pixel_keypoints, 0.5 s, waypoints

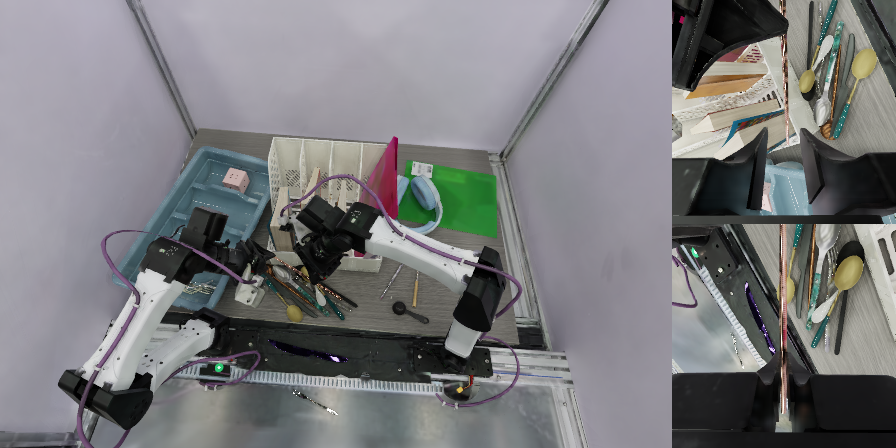R -53 129 834, -50 46 73, 53 -50 68, 5. L -159 91 817, 74 25 62, -45 87 18, 32. Camera 978, 2 -51 -86

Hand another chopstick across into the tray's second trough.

R503550491475584493479577487 L384542500
